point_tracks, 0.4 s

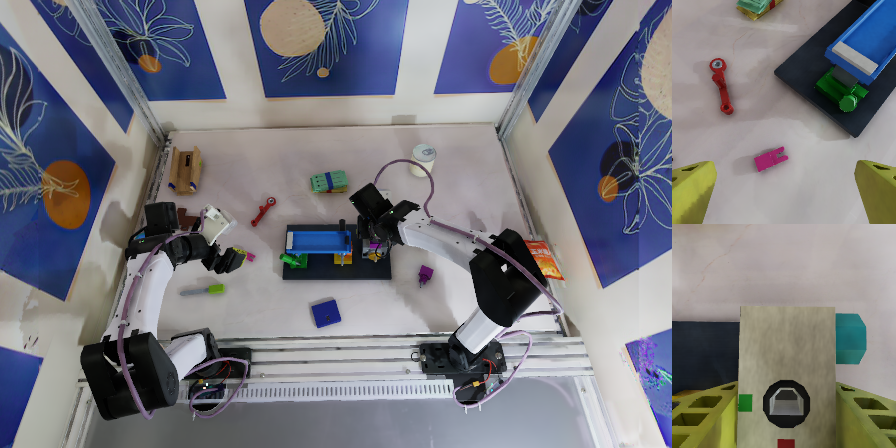R 105 11 992, -2 2 100, 100 1 2, 46. L -256 46 914, 55 -7 83, 67 62 -40, 85. Camera 949, -2 -51 -86
0: (381.6, 227.5, 0.872)
1: (362.7, 228.1, 0.991)
2: (387.2, 228.3, 0.993)
10: (189.8, 248.2, 0.815)
11: (244.7, 256.3, 0.893)
12: (221.0, 229.1, 0.935)

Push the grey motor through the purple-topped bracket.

0: (374.8, 227.7, 0.873)
1: (370.1, 228.0, 0.993)
2: (378.1, 227.7, 0.991)
10: (189.8, 248.3, 0.815)
11: (244.8, 256.4, 0.893)
12: (221.0, 228.9, 0.935)
